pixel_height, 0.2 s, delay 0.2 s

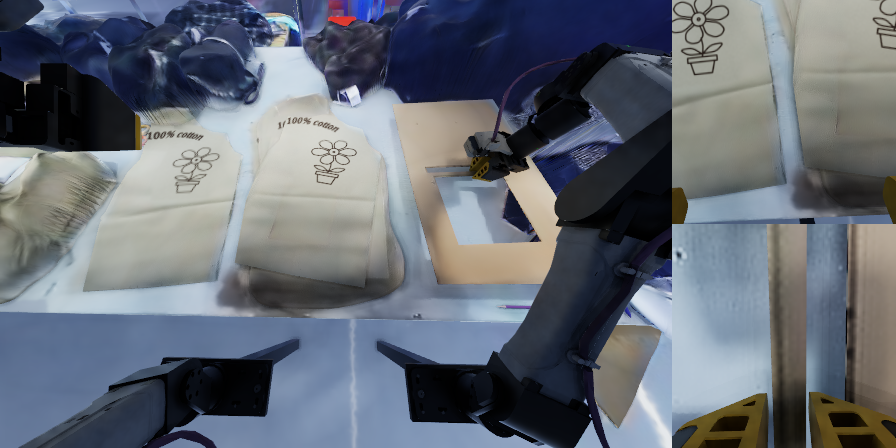R 362 389 349, -35 94 6, -2 -7 100, 15. L -268 136 175, -1 87 49, 100 2 -2, 93. Camera 452, -1 89 46, 100 1 0

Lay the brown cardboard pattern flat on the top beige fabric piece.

R478170075502501505485 L082136317
